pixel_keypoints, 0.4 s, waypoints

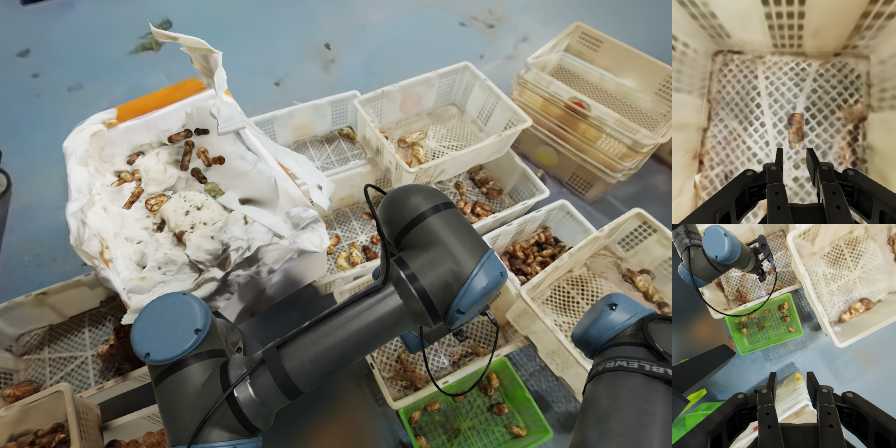R 466 286 621, 0 52 85, 100 -7 4, 40. L 331 294 1191, 17 35 92, 49 78 -39, 30. Camera 1250, 0 -52 -85

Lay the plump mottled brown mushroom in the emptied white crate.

R854757500778778500818773500 L610609367614640376596604386
